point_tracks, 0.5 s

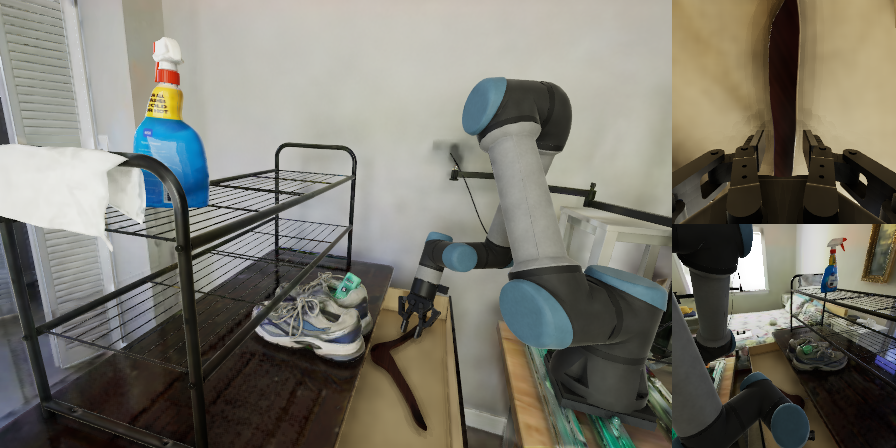R 228 319 986, -31 95 -3, 74 22 -64, 35. Camera 447, 5 -96 -26
0: (423.2, 291.6, 0.989)
1: (403.4, 325.8, 1.003)
2: (419.4, 333.5, 0.968)

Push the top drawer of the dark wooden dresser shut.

0: (425.3, 277.6, 0.978)
1: (405.2, 312.3, 0.992)
2: (421.5, 319.7, 0.957)
